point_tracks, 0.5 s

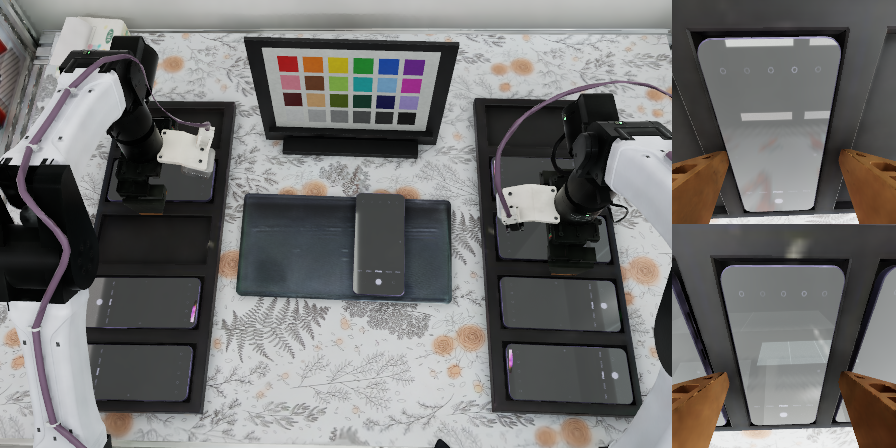R 319 11 895, 2 39 92, 4 -92 39, 88. L -273 -71 954, 2 45 89, -2 89 -45, 88. Camera 863, -2 -42 -91
0: (584.5, 196.0, 0.784)
1: (559.1, 266.8, 0.874)
2: (551.6, 198.4, 0.916)
10: (135.9, 133.6, 0.847)
11: (155.0, 208.9, 0.930)
12: (165.3, 149.2, 0.979)

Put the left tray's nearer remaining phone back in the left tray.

0: (584.5, 196.1, 0.784)
1: (559.3, 267.2, 0.873)
2: (551.7, 198.2, 0.916)
10: (139.4, 125.7, 0.799)
11: (166.3, 202.2, 0.891)
12: (165.5, 130.8, 0.932)
